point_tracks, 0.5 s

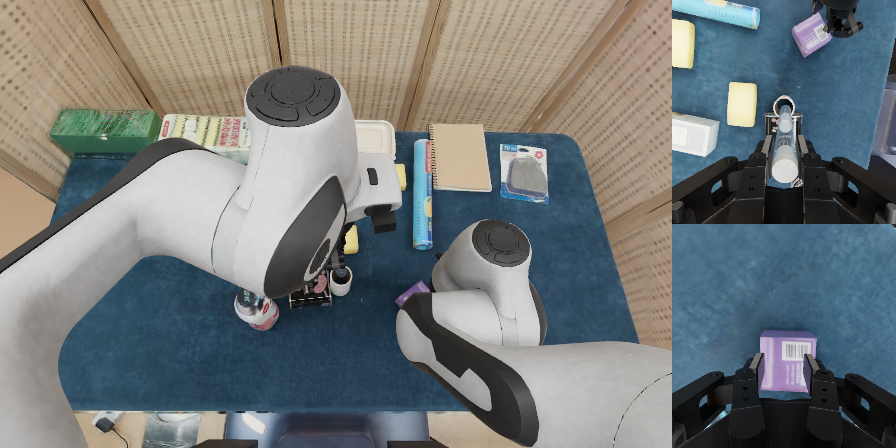R 202 157 749, 0 41 91, -78 56 -26, 36. L -1 28 569, 9 38 92, 13 91 -39, 20. Camera 850, 2 -39 -92
0: (451.9, 285.9, 0.640)
1: (444.7, 292.9, 0.756)
2: (425.1, 309.8, 0.742)
10: (326.4, 210.1, 0.459)
11: (337.0, 254.1, 0.562)
12: (333.7, 230.2, 0.577)

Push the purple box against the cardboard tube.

0: (453.5, 291.3, 0.631)
1: (445.3, 295.9, 0.749)
2: (425.4, 313.2, 0.735)
10: (324.8, 209.6, 0.459)
11: (333.8, 247.2, 0.567)
12: (332.0, 235.2, 0.574)
